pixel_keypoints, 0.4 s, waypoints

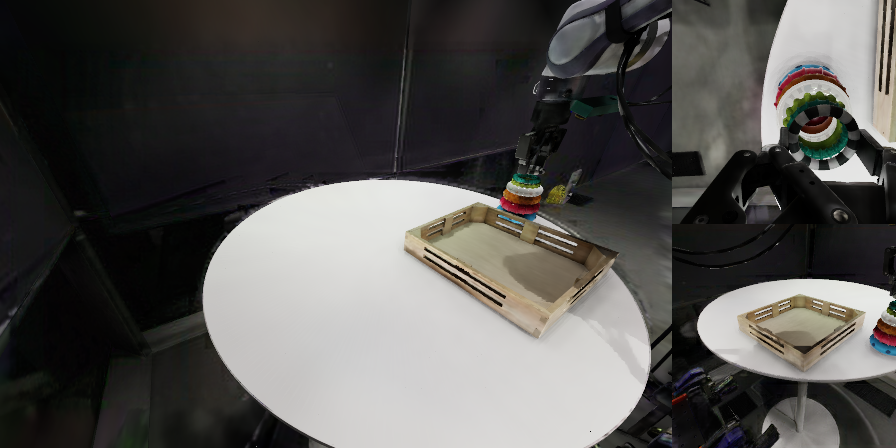R 519 -146 692, 4 87 50, -91 24 -35, 60. Camera 379, -4 -87 -49

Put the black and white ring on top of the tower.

R709347509697416498688420517
